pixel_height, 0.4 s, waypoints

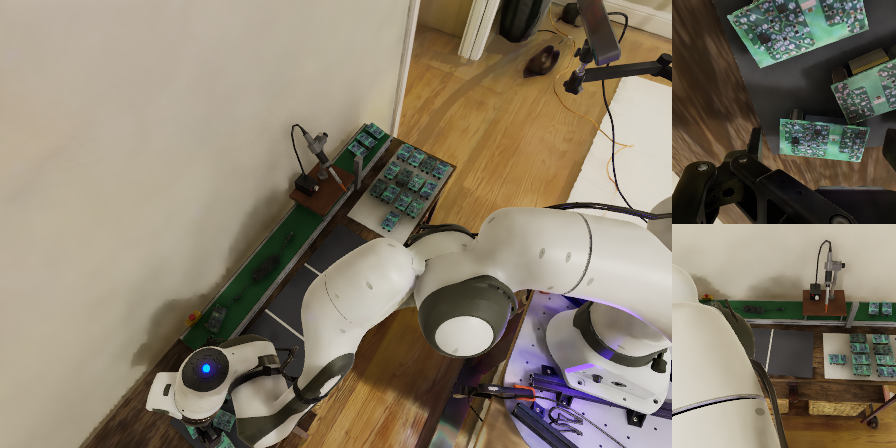R -311 966 70, -32 94 -15, 64 9 -77, 88. Camera 993, 0 86 51, 100 0 0

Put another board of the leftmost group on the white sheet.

R194422020500499501500
